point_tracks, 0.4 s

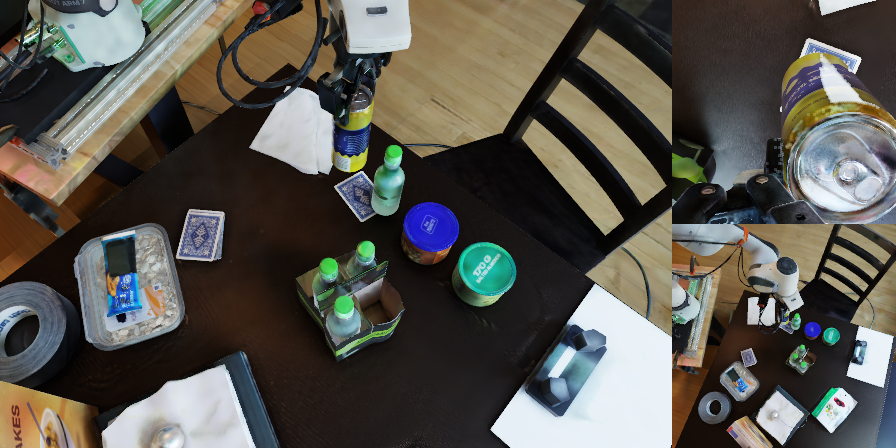R 25 -165 690, -3 47 88, 59 -70 40, 58. Camera 774, 0 -46 -89
0: (360.7, 34.4, 0.584)
1: (337.3, 121.9, 0.674)
2: (370.1, 87.5, 0.705)

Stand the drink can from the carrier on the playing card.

0: (359.1, 68.1, 0.634)
1: (348.2, 136.4, 0.733)
2: (363.4, 119.5, 0.748)
